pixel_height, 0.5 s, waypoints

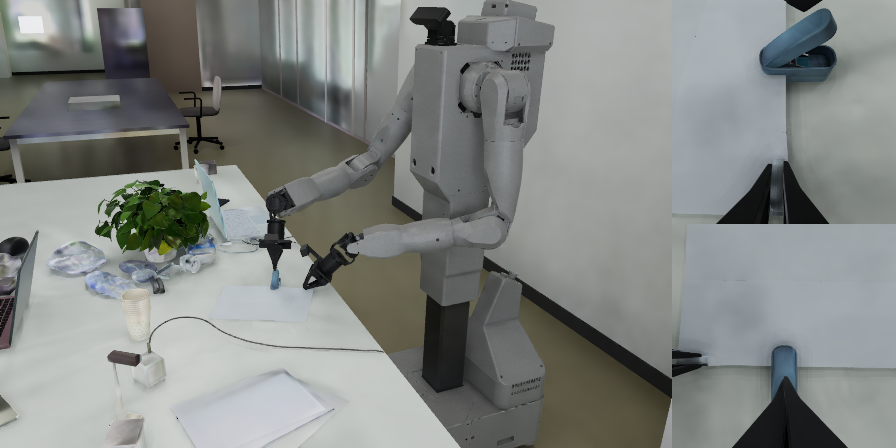R -202 806 1791, -2 90 -44, -100 0 5, 0. L -97 861 1768, -70 71 7, 9 0 100, 9. Base. Camera 884, 0 34 94, 100 0 0

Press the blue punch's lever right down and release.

R275267079500500500500 L307284026500500501491 B500500500
